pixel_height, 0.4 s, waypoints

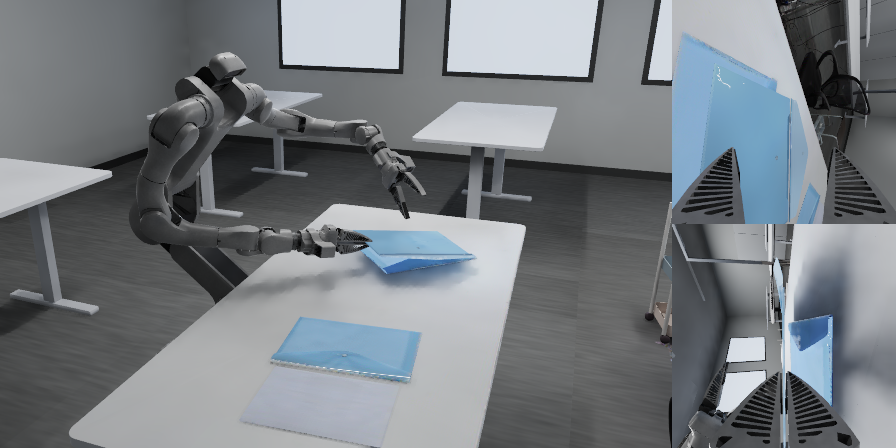R 103 754 1892, 93 14 34, -14 99 -4, 5. L 270 673 2030, 44 59 -68, 33 -81 -49, 118. Camera 838, 0 34 94, 100 0 0

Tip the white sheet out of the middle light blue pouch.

R371240079499498500495 L415205166500500500502
